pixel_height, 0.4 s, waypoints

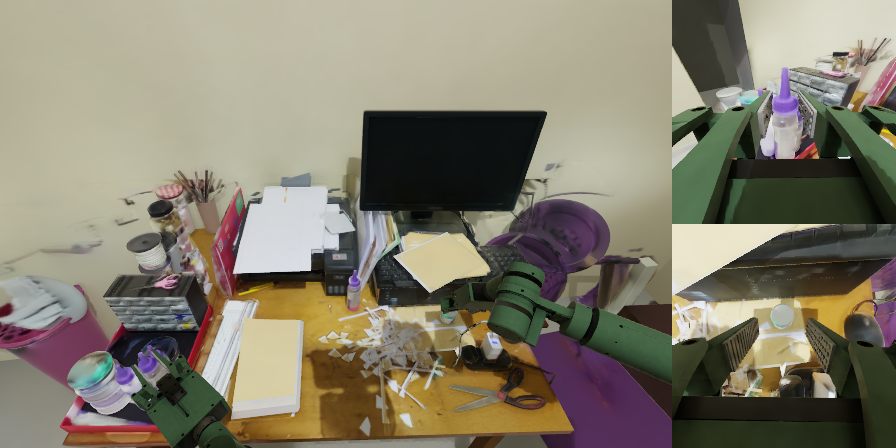R 322 712 519, 1 89 45, 100 0 -3, 59. L -380 624 324, -77 21 60, 61 0 79, 32. Base. Camera 802, 0 63 78, 100 0 0

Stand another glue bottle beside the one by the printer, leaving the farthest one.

R458310090500500500501 L214322178504540498494 B500500500
